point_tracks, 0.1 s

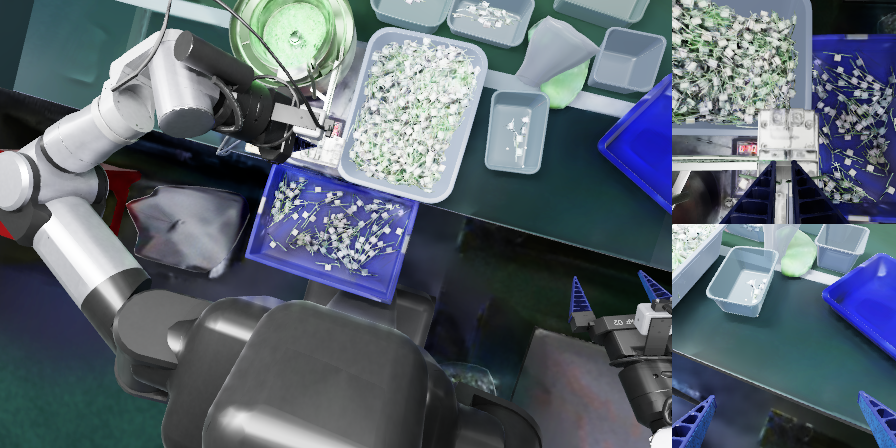R 477 96 727, 0 -80 60, 98 -13 -17, 103. L -40 -150 748, 59 11 80, -24 97 4, 13. Camera 1000, -15 1 -99
0: (638.9, 345.8, 0.655)
1: (571.1, 282.3, 0.737)
2: (648.1, 275.0, 0.716)
10: (265.3, 119.9, 0.652)
11: (311.6, 149.7, 0.749)
12: (316.0, 131.8, 0.747)

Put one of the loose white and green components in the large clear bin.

10: (279.5, 113.8, 0.628)
11: (326.4, 141.8, 0.724)
12: (329.2, 130.6, 0.723)
